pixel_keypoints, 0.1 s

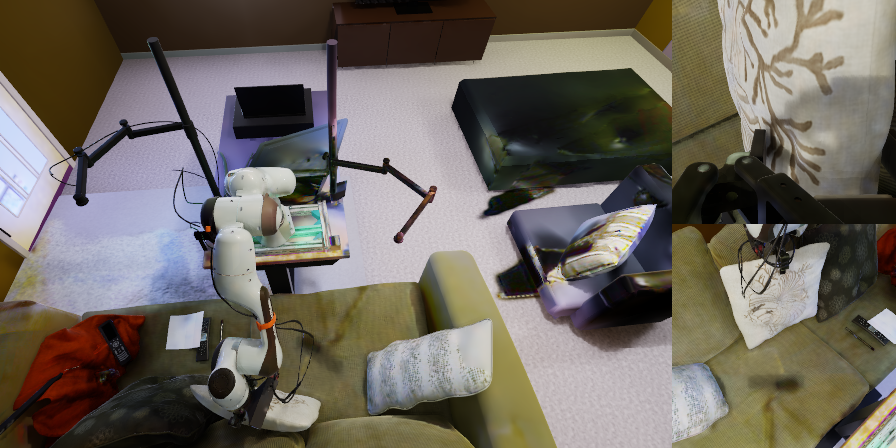R -290 599 1176, -1 58 81, -29 78 -56, 75. Camera 1648, 0 -58 -81

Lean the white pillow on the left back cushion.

R405764500417760491409786510
